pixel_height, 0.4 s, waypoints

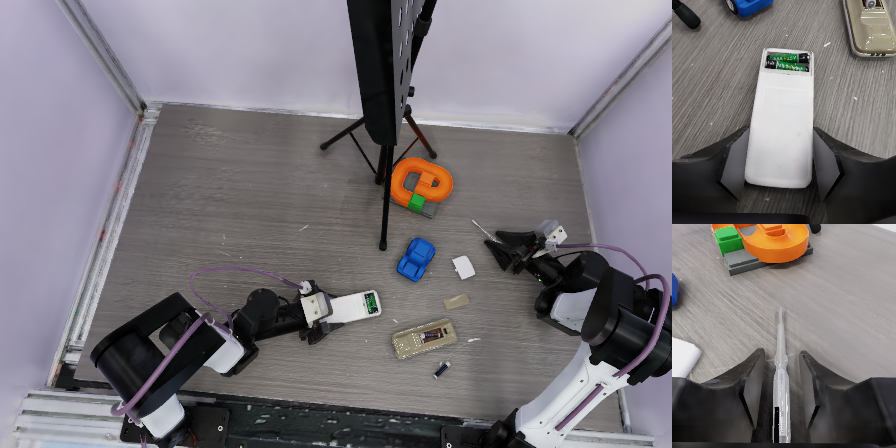R 371 876 343, -65 9 76, 76 1 65, 33. L 5 874 177, 92 29 28, 29 0 -96, 56. Camera 892, 1 92 40, 100 -1 0

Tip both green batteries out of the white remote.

R501234046500499501501 L333310009499497504460
